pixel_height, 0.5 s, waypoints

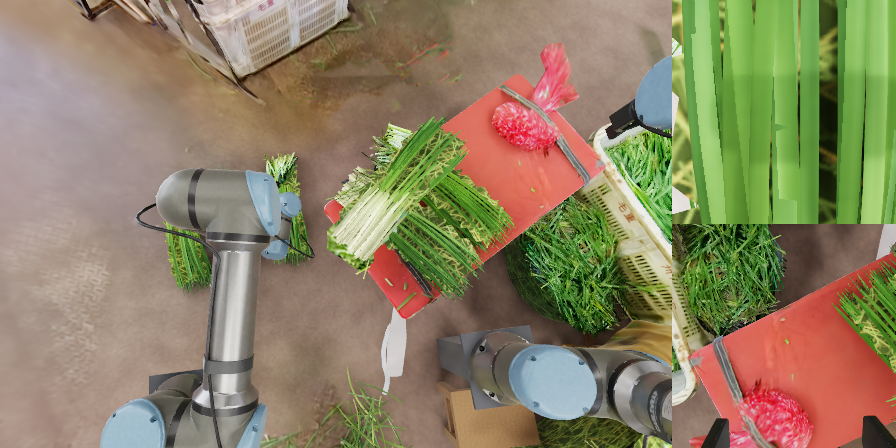R 517 617 326, -1 100 0, -99 -1 -17, 87. L -392 1239 316, -75 66 -2, 66 75 0, 88. Camera 1329, -2 97 25, 100 2 0

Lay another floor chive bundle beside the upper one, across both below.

R633131712500500500500 L230223102501500502500
